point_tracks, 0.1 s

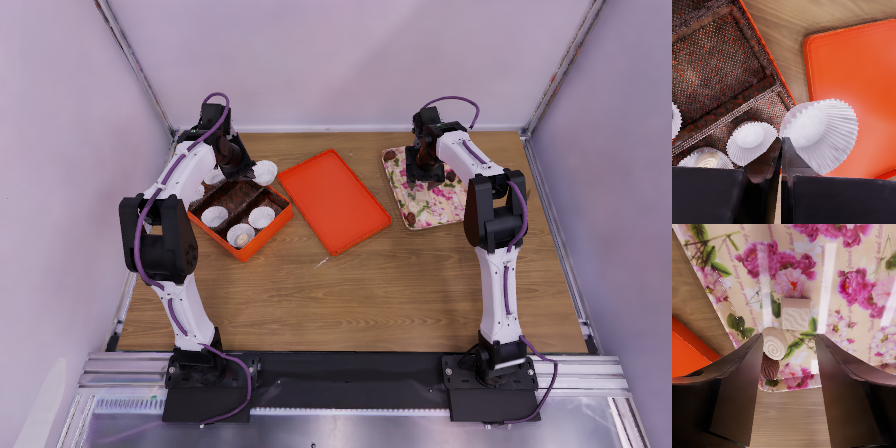R 234 -108 1109, 2 20 98, 100 -1 -2, 45. L -221 -130 1032, 13 -2 99, 88 -46 -12, 2. Camera 952, -2 -53 -85
0: (429.7, 170.7, 0.992)
1: (408.8, 185.3, 1.110)
2: (432.3, 184.9, 1.109)
10: (232.3, 167.9, 0.913)
11: (253.9, 171.6, 1.030)
12: (246.6, 175.6, 1.033)

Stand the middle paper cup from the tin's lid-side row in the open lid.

0: (429.7, 170.7, 0.992)
1: (408.7, 185.3, 1.110)
2: (432.4, 184.9, 1.109)
10: (264.5, 174.1, 0.898)
11: (280.4, 177.1, 1.016)
12: (273.5, 181.4, 1.018)
